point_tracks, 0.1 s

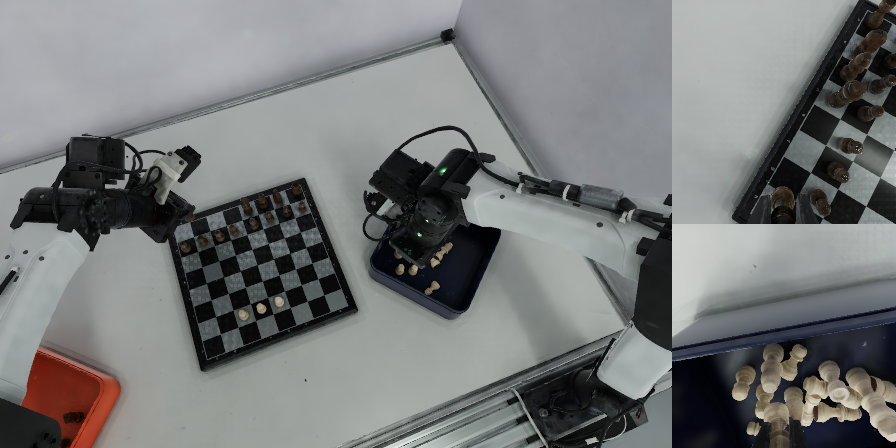R 137 42 743, -1 37 93, 65 -70 29, 10. L -263 -28 741, 33 -5 94, 78 58 -24, 14. Camera 771, 0 -39 -92
0: (430.2, 222.3, 0.632)
1: (410.0, 254.5, 0.739)
2: (420.5, 241.9, 0.748)
10: (128.7, 208.7, 0.628)
11: (190.4, 213.2, 0.737)
12: (176.7, 202.0, 0.745)

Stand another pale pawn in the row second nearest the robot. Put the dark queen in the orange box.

0: (430.3, 217.6, 0.603)
1: (410.1, 249.0, 0.712)
2: (417.3, 240.3, 0.718)
10: (104.0, 223.1, 0.596)
11: (170.5, 221.2, 0.706)
12: (162.3, 214.0, 0.711)
